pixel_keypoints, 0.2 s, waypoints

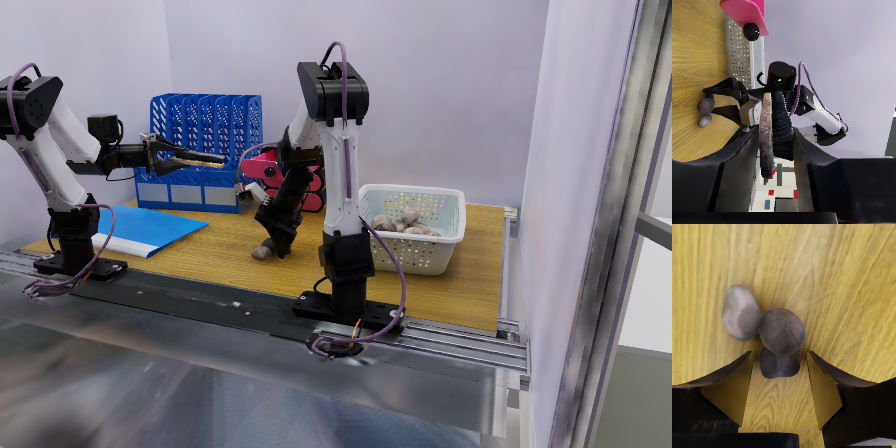R -130 53 1174, -46 82 33, 3 -36 93, 55. L -367 -162 1202, 96 -8 28, 2 -94 -35, 33. Camera 493, 0 -93 -36

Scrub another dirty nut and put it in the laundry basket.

R467471499443543501447526496 L296403500349394505349406495
